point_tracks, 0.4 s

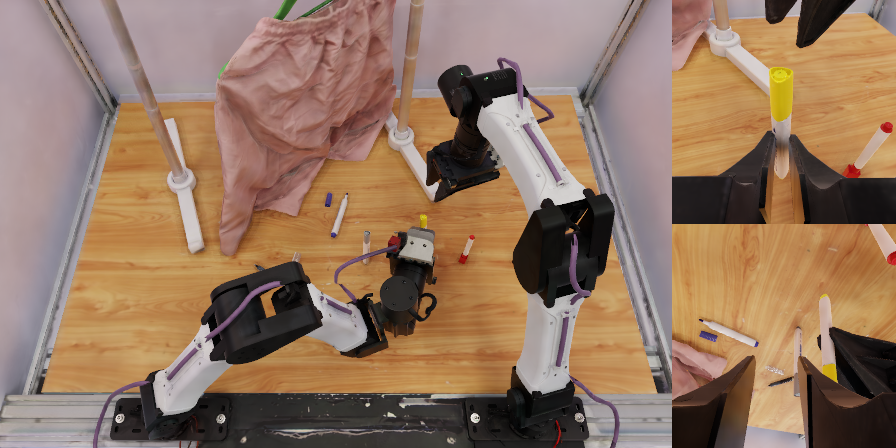R 186 -65 965, 2 45 90, 31 85 -43, 34. L 157 22 982, 29 -85 43, 95 20 -24, 12. Camera 979, -3 -50 -86
0: (450.1, 150.0, 0.857)
1: (433.0, 175.7, 0.976)
2: (444.7, 200.2, 0.953)
10: (406.6, 295.3, 0.930)
11: (430.1, 237.6, 0.979)
12: (413.0, 234.1, 0.986)

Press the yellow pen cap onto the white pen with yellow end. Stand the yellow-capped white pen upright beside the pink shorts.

0: (446.1, 141.3, 0.858)
1: (430.2, 160.7, 0.979)
2: (442.3, 185.7, 0.962)
10: (401.8, 304.6, 0.955)
11: (422.2, 248.4, 1.009)
12: (411.8, 245.8, 1.012)
